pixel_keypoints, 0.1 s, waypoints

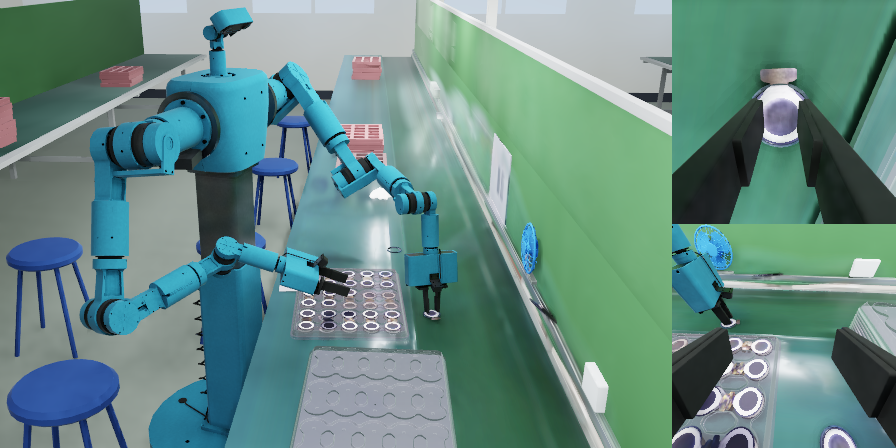R 17 148 1736, 94 31 15, 4 34 -94, 68. L 267 232 1960, 4 99 15, -98 7 -20, 22. Camera 900, 0 -94 -34

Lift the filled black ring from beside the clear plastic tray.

R460570499505581498507603502 L595560500590624500601622499
